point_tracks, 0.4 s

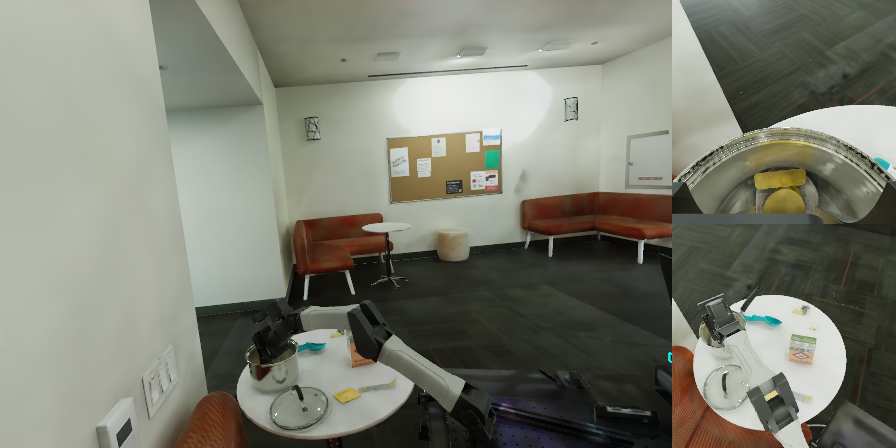R -229 467 1114, -60 60 54, 57 -16 81, 52. Camera 646, -9 -99 -14
0: (287.1, 347.0, 1.050)
1: (260.9, 366.3, 1.085)
2: (276.5, 355.7, 1.143)

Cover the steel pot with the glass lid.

0: (287.2, 325.0, 1.025)
1: (258.6, 341.3, 1.065)
2: (274.9, 331.9, 1.123)
